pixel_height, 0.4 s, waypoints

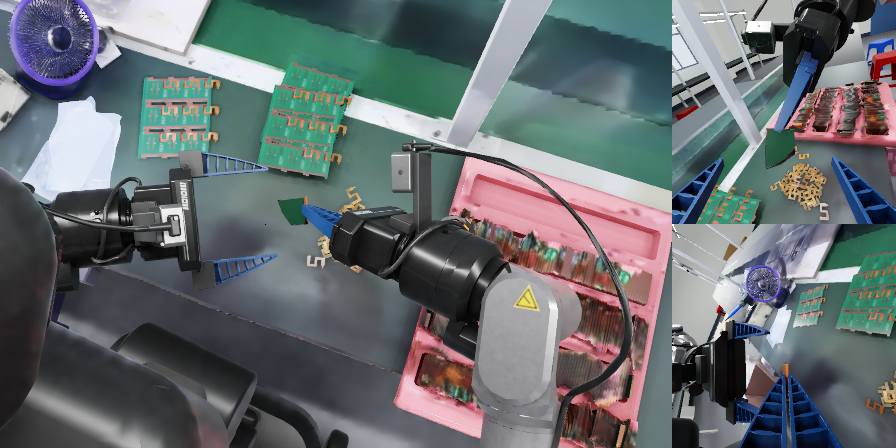R -29 643 184, -76 43 48, 60 74 29, 2. L -90 651 186, 98 15 15, 10 29 -95, 101. Camera 871, 0 97 26, 100 0 0

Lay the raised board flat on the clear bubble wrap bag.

R313212229500500501498 L262213220500500500499
